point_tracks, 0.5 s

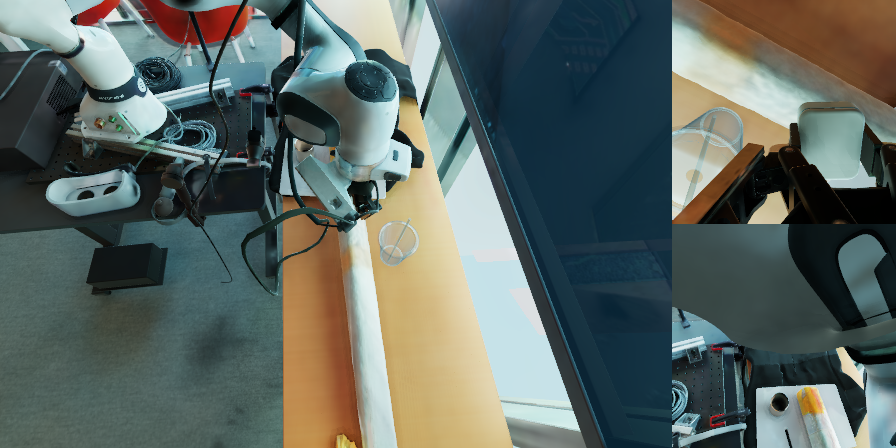R 39 -39 712, -2 42 91, -57 -75 34, 44. Camera 763, 0 -45 -89
0: (357.6, 177.5, 0.604)
1: (361.4, 217.2, 0.702)
2: (345.1, 196.8, 0.723)

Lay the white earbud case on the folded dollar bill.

0: (354.8, 140.2, 0.640)
1: (355.1, 178.0, 0.743)
2: (348.7, 171.8, 0.751)
